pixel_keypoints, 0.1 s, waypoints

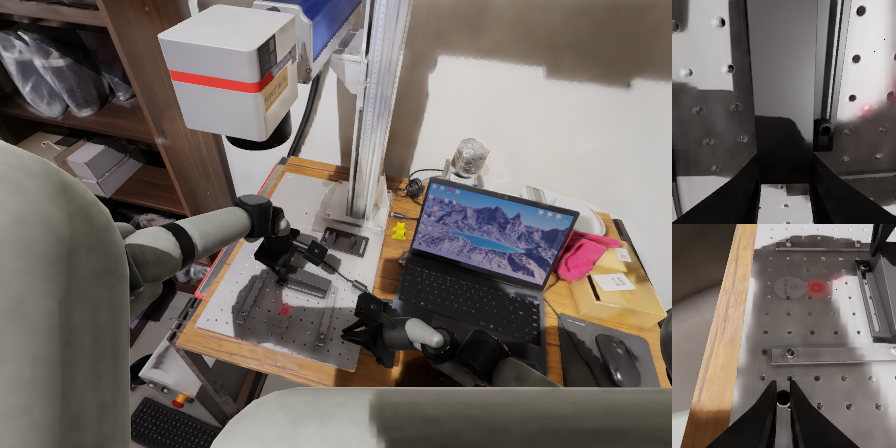R 23 218 652, -84 19 51, 24 -71 66, 8. L -129 103 782, -3 70 71, -32 67 -67, 29. Base. Camera 692, 2 -69 -73

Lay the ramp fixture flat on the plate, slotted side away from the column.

R569663500511672505513658497 L434518447435581457443562449 B500500500
